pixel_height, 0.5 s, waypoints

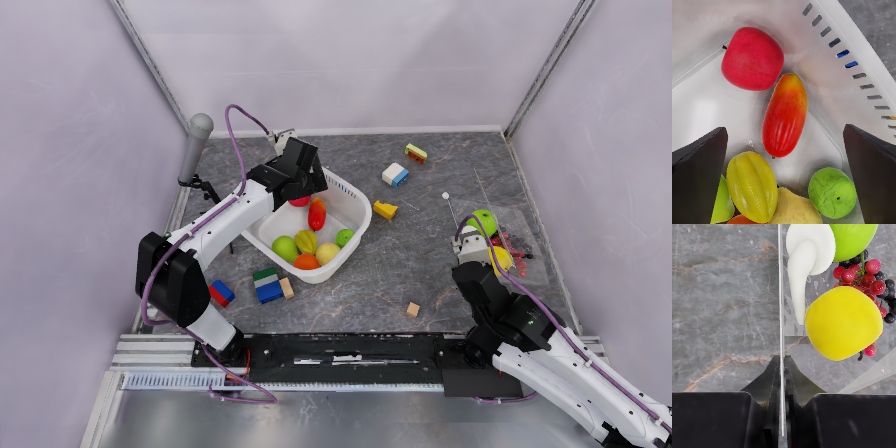R 307 730 281, 16 55 82, 92 -38 8, 2. L -110 681 506, -4 70 72, 97 -16 21, 83. Camera 853, -3 87 50, 100 3 0

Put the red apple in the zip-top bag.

R472271122500500500498 L295187154506497507501
